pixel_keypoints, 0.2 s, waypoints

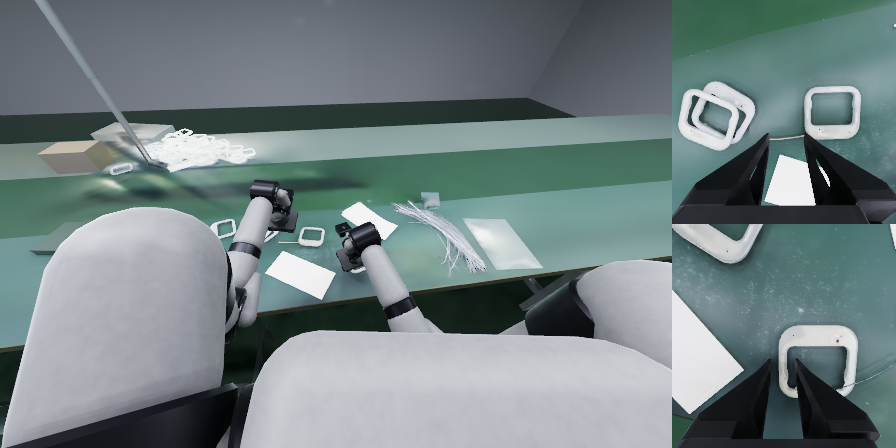R 42 130 714, -18 42 89, 90 -29 32, 28. L -174 17 754, 3 39 92, 99 10 -7, 42. Base. Camera 622, 1 -70 -72

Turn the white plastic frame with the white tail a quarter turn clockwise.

R523541501505562499521553503 L442486500458509501444506499 B500500500
